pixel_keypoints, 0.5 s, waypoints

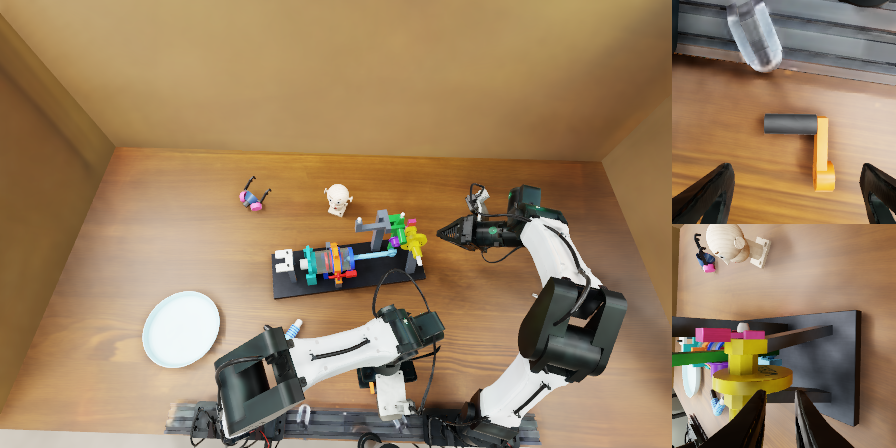R 262 26 844, -74 3 67, 65 30 70, 18. L 103 338 756, 3 70 72, -99 11 -6, 70. Camera 895, 0 -49 -87

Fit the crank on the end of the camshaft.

R658515500602512497611520503 L548710555524746549566739547
